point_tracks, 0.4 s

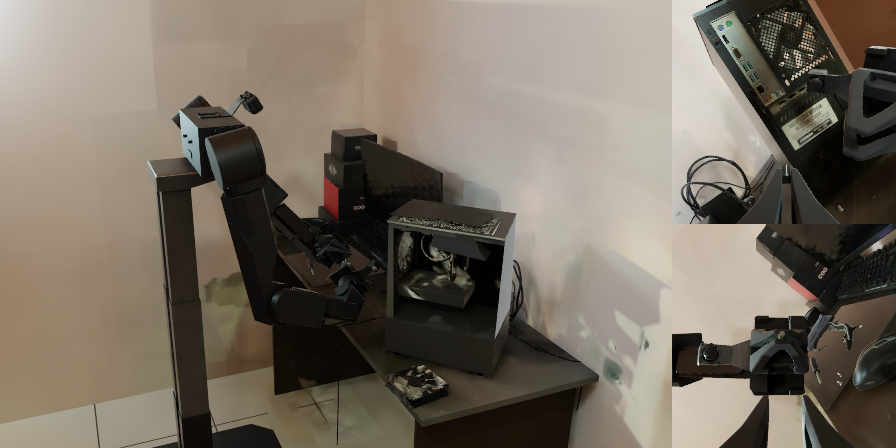R 32 130 2000, -4 -44 90, 60 71 38, 19. L 36 89 2064, 58 4 -81, -59 71 -38, 5. Camera 967, 0 -94 -34
0: (349.2, 288.7, 1.893)
1: (342.9, 262.9, 1.993)
2: (350.7, 271.9, 2.008)
10: (325.7, 250.2, 2.162)
11: (345.4, 255.8, 2.059)
12: (350.1, 249.9, 2.069)

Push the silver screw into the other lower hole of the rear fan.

0: (338.8, 311.5, 1.782)
1: (335.3, 287.6, 1.891)
2: (344.3, 297.7, 1.900)
10: (322.8, 257.4, 2.036)
11: (349.2, 258.6, 1.944)
12: (353.0, 254.6, 1.957)
